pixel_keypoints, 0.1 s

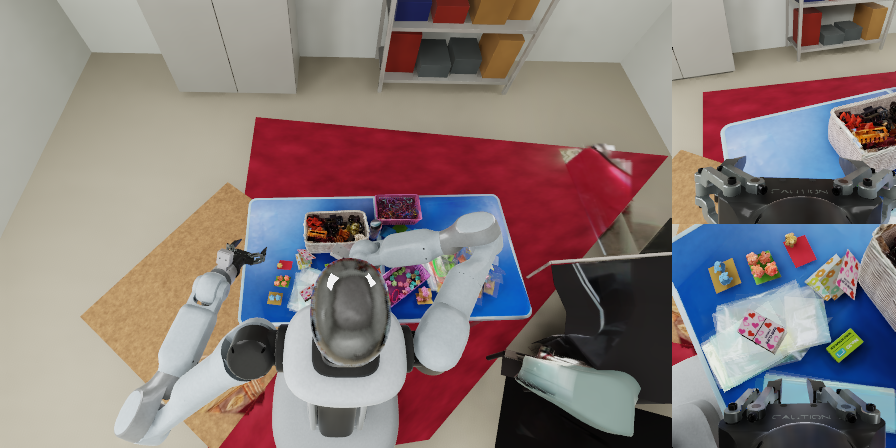R -7 224 1368, -33 42 84, 45 -72 53, 28. L -303 72 1297, 23 -41 88, 95 28 -12, 101. Camera 1432, 2 -46 -89

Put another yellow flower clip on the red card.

R518569504506590507509578502
